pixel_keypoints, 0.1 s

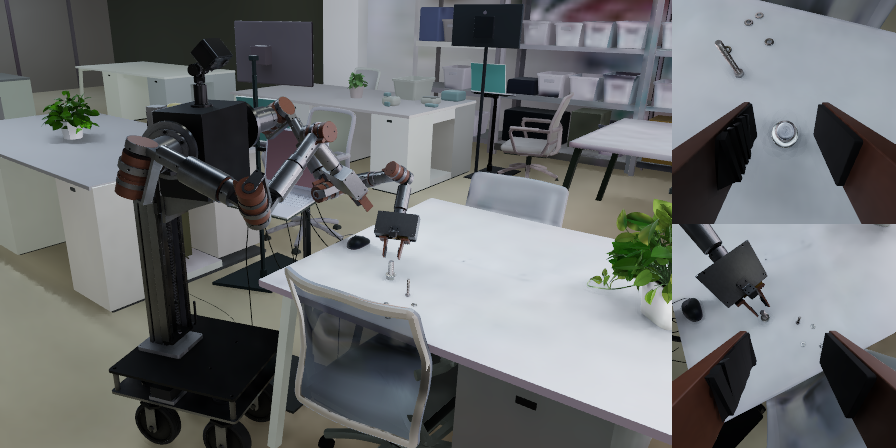R 82 -63 1790, 56 65 52, 44 30 -85, 49. L 189 102 2005, -21 93 -31, -95 -11 30, 42. Camera 875, 0 -94 -34

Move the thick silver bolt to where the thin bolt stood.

R505430501523467499531475503 L562501501547549501562552502
